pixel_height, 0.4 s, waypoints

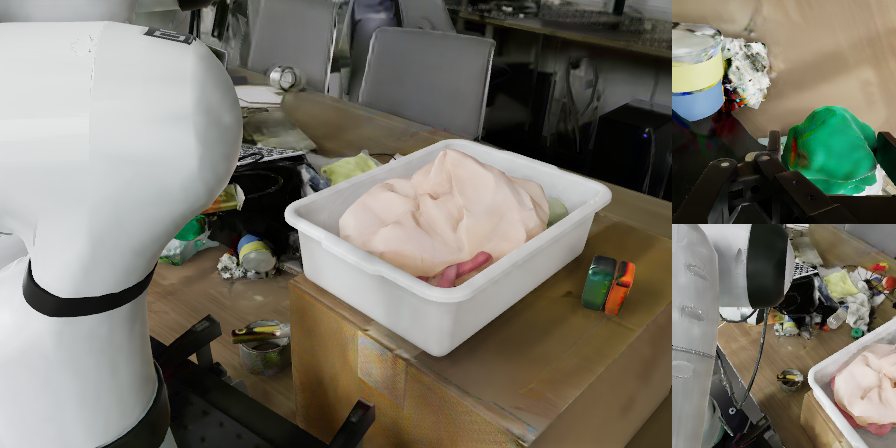R -282 608 1041, -11 94 32, -94 1 -35, 67. Camera 721, 0 50 87, 100 0 0

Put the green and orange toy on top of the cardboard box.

R185229122500499502460
